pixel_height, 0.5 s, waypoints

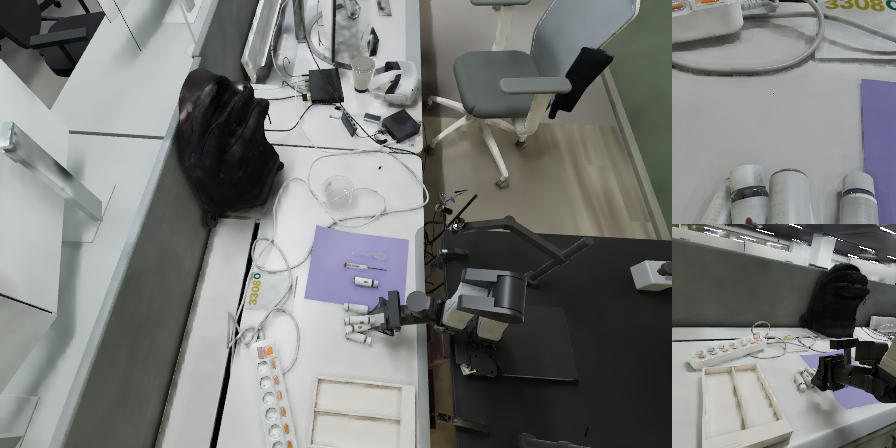R 113 1120 237, -91 41 0, 0 0 100, 43. Camera 1155, 0 89 45, 100 0 0

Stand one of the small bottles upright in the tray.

R372322035500500500457
